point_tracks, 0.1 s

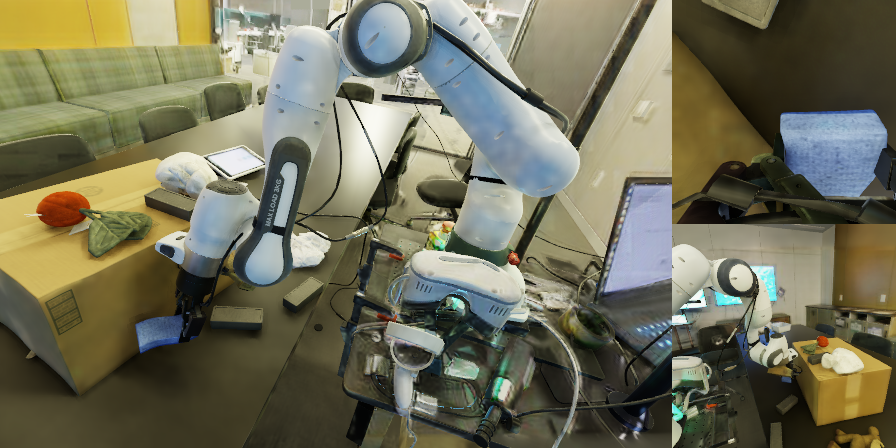R -333 223 703, -40 85 36, 50 52 -69, 59. Camera 691, 15 -84 -52
0: (195.5, 283.9, 0.661)
1: (179.0, 314.2, 0.731)
2: (185.3, 341.4, 0.676)

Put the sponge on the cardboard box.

0: (206.6, 269.3, 0.640)
1: (191.7, 308.6, 0.697)
2: (195.0, 321.8, 0.670)
